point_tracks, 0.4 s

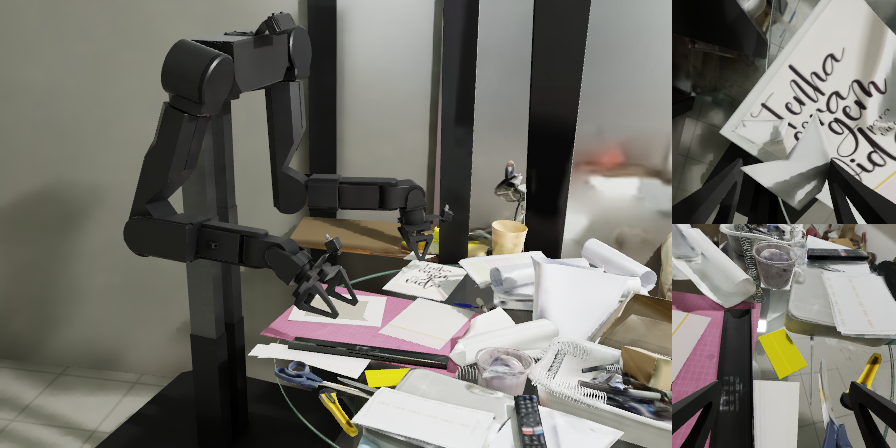R 14 167 1527, 75 62 -22, -40 16 -90, 99. L 217 76 2017, 13 93 35, 21 32 -92, 64. Base. Camera 813, 0 -94 -34
0: (299.2, 268.7, 1.554)
1: (354.1, 299.1, 1.581)
2: (331.2, 314.3, 1.473)
10: (412.9, 210.7, 1.975)
11: (422.3, 258.2, 1.978)
12: (412.5, 247.1, 2.056)
base: (0.000, 0.000, 0.000)

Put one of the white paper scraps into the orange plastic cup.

0: (299.2, 268.7, 1.554)
1: (354.1, 299.1, 1.582)
2: (331.2, 314.3, 1.474)
10: (404.3, 202.6, 1.968)
11: (423.1, 247.4, 1.965)
12: (417.3, 238.0, 2.042)
base: (0.000, 0.000, 0.001)
